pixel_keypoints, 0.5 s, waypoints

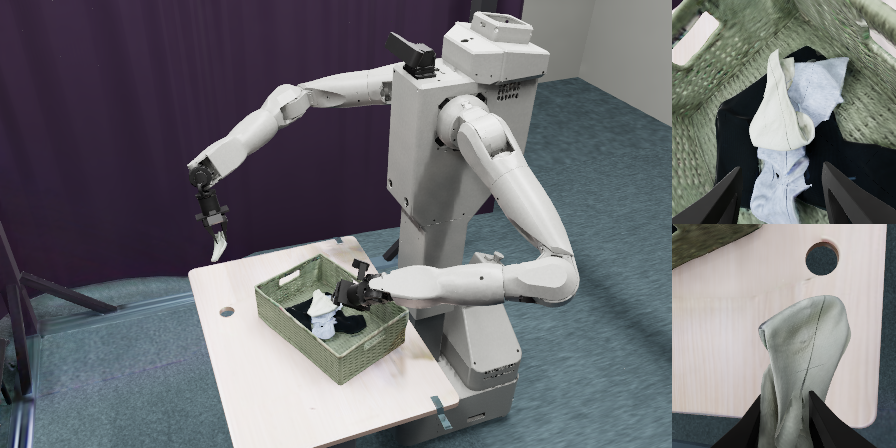R -359 46 1926, 25 92 31, -93 32 -20, 26. L 15 218 1791, -45 23 86, 88 30 37, 49. Camera 1302, 0 -83 -56

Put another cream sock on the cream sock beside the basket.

R374469500389521498383524501 L521607542508619537491613536
